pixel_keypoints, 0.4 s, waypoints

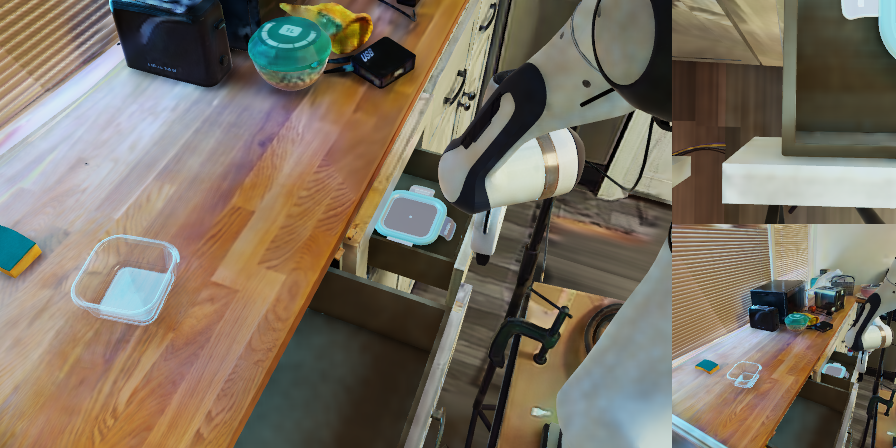R 259 36 1043, 6 69 72, 37 -68 63, 65. Camera 928, 0 -66 -75

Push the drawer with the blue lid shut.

R639456524625557523638503523
